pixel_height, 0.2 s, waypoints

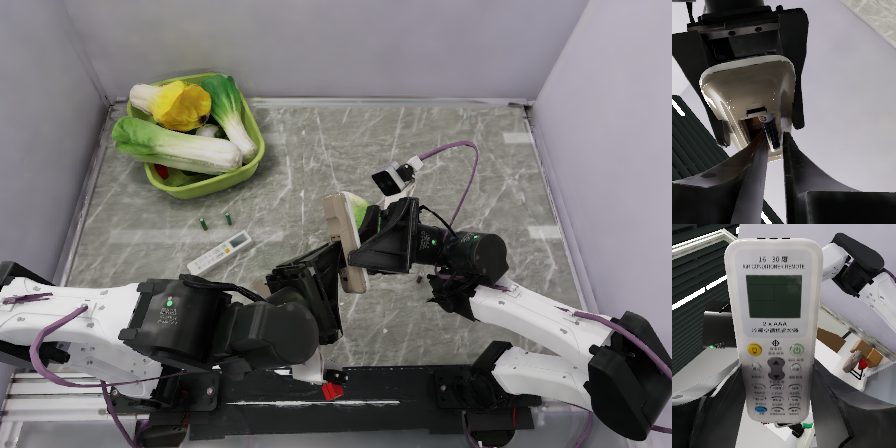R 29 554 283, -87 -49 -8, -48 81 34, 49. L 10 553 278, 65 43 63, -68 70 22, 14. Camera 961, 2 86 51, 100 -3 0

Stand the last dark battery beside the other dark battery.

R347252407499501500457 L331256411500500499495
